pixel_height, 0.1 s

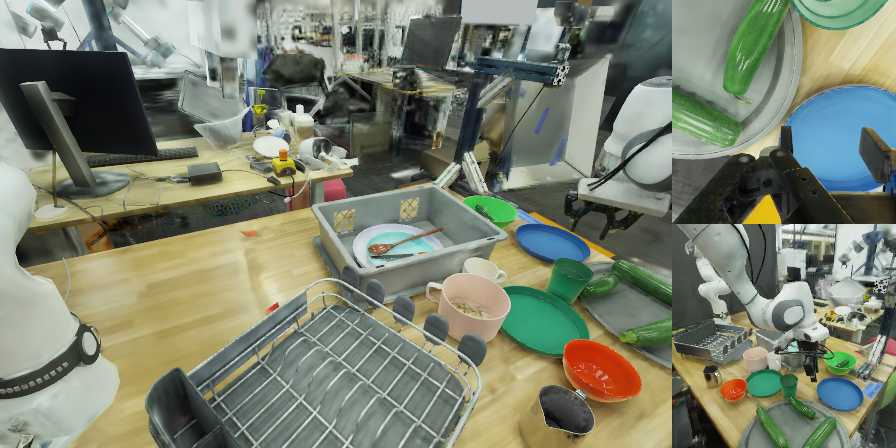R 600 416 643, 14 98 15, -81 2 59, 54. Camera 546, 1 54 84, 100 -2 0

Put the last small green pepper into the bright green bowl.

R610240136501519504501
